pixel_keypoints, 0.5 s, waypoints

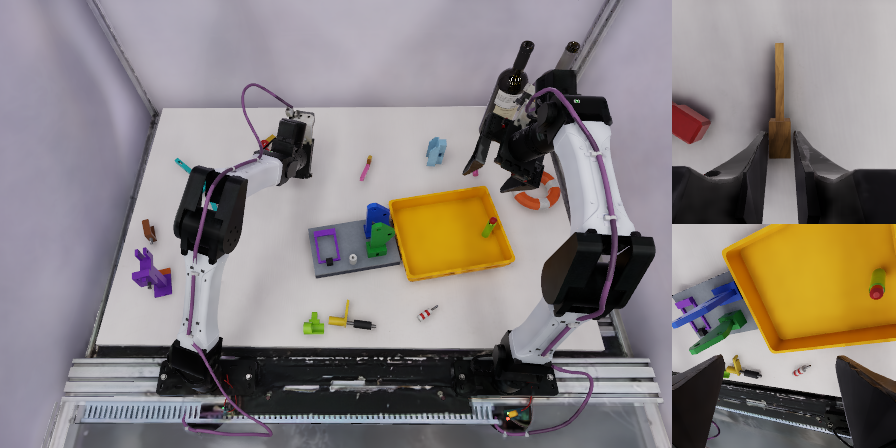R 303 -96 890, -27 14 95, 90 38 20, 84. L -88 -151 1176, 17 -26 95, 98 16 -13, 15. Camera 970, -3 -49 -87

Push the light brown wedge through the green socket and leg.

R690404500 L494424396511411403504411404
